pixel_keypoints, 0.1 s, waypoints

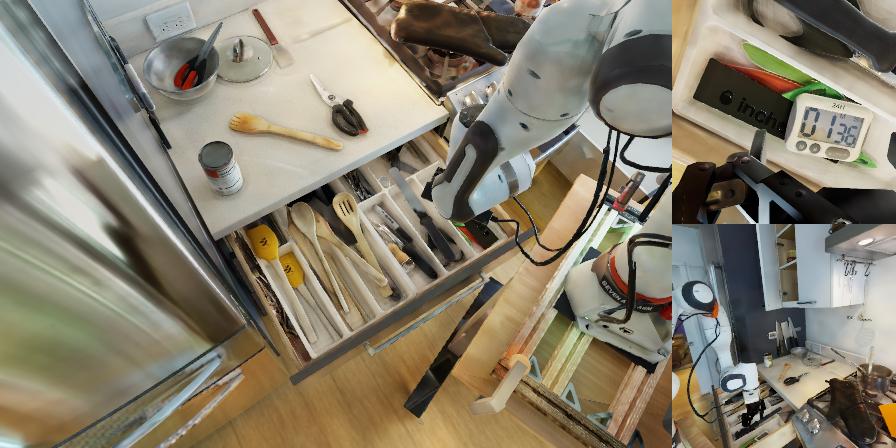R 305 -51 1068, 15 41 90, -84 -42 34, 88. Camera 880, 0 -44 -90

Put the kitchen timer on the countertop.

R626426521640479516607446520
